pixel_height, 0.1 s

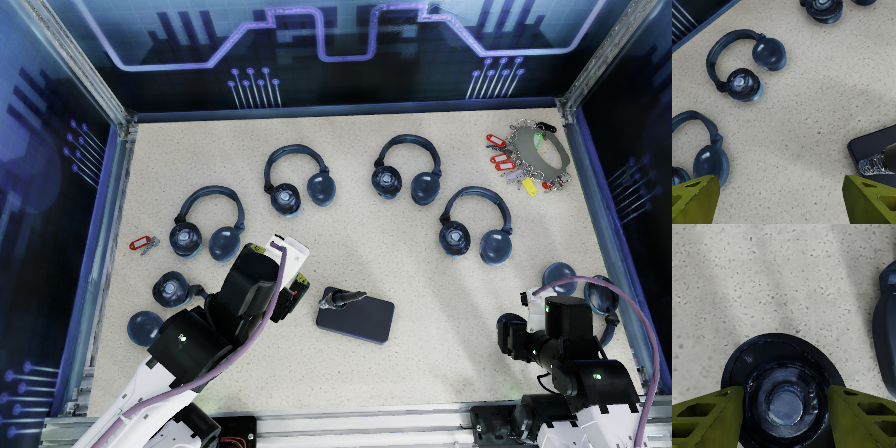R 345 849 142, -2 90 44, 100 3 -1, 44. L -107 696 226, 21 69 69, 82 26 -51, 68. Camera 917, -1 92 40, 100 1 0

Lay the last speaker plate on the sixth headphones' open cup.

R530317087508495501476 L279262235501503498501
